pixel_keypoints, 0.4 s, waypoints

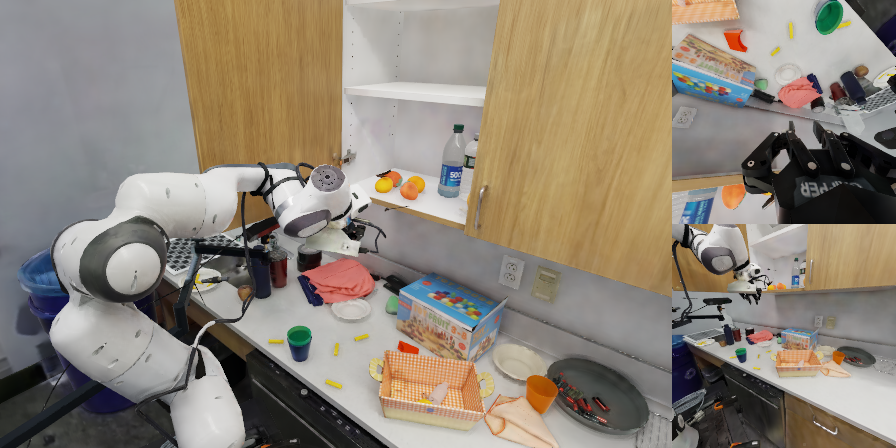R 20 43 1110, 11 40 91, -97 -16 19, 39. Camera 938, 0 -91 -42

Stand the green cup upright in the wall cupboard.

R493588518500602526477599512
